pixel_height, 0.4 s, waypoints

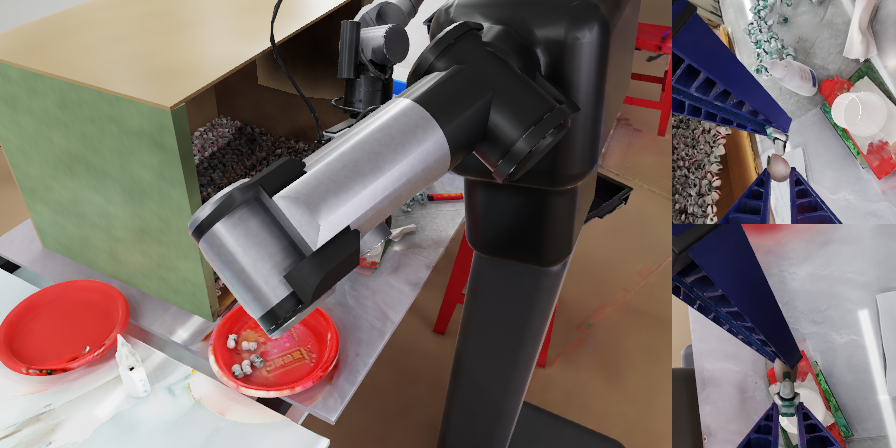R 45 632 863, -10 83 -54, -74 30 60, 12. L 27 630 834, 9 60 80, 50 66 -55, 13. Camera 747, 0 62 79, 100 0 0

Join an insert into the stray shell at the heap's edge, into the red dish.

R358205116500500500488 L350213117500500500487
